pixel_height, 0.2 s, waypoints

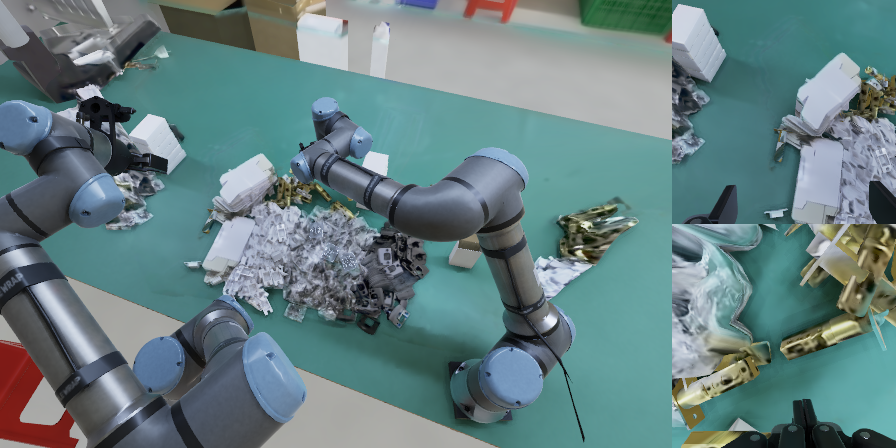R -17 973 774, 8 100 -2, -33 5 94, 3. L -437 618 534, 4 87 49, 100 -1 -6, 88. Camera 1057, -1 85 53, 100 2 0

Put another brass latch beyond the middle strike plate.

R334168158501499500497
